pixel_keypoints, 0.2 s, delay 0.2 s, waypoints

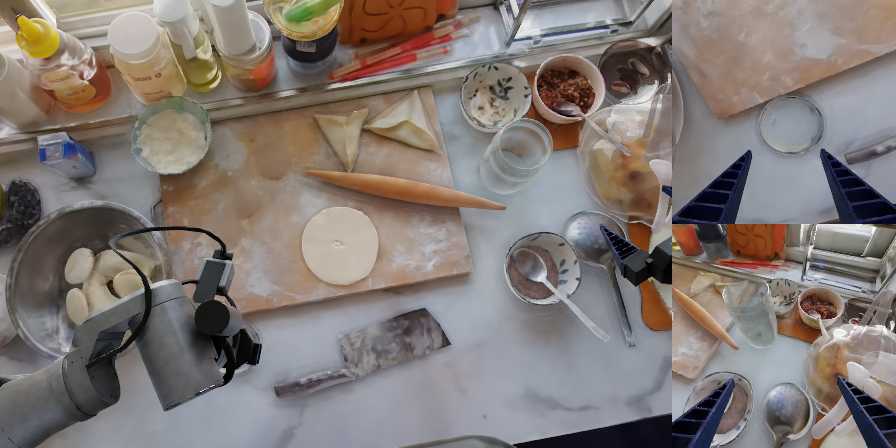R 407 -19 863, -41 -55 73, 86 -51 10, 103. L -168 175 926, 2 15 99, 98 17 -4, 69. Camera 1013, 0 -22 -97

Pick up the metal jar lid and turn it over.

L375683519421693516360676516
